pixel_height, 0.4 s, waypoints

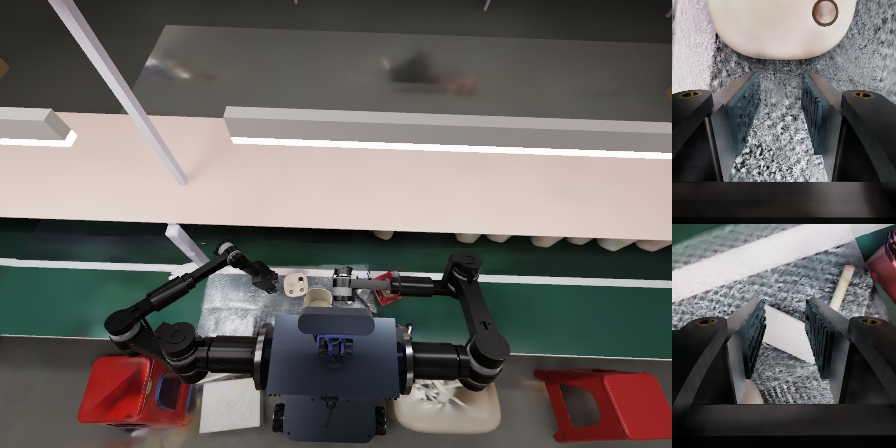R 75 1314 436, 9 97 23, 94 -1 -33, 28. L -241 1377 438, 25 97 5, 18 0 -98, 29. Camera 1422, 2 88 48, 100 -2 0

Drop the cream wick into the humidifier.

R361289033505535498502 L277286045500500500501
